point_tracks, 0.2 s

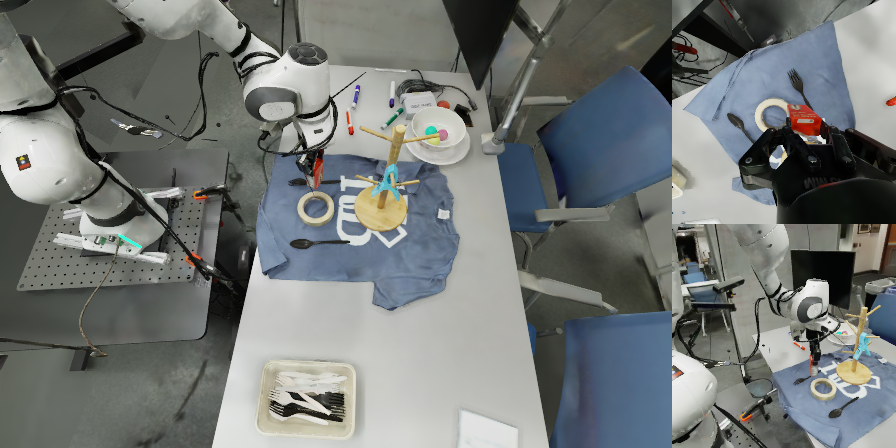R -61 -165 892, -2 45 89, 46 -79 41, 49. Camera 856, 0 -45 -89
0: (312.8, 137.2, 0.785)
1: (308.6, 175.3, 0.878)
2: (320.5, 158.1, 0.906)

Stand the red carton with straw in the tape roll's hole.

0: (310.6, 149.0, 0.765)
1: (308.2, 186.8, 0.858)
2: (318.6, 168.2, 0.887)
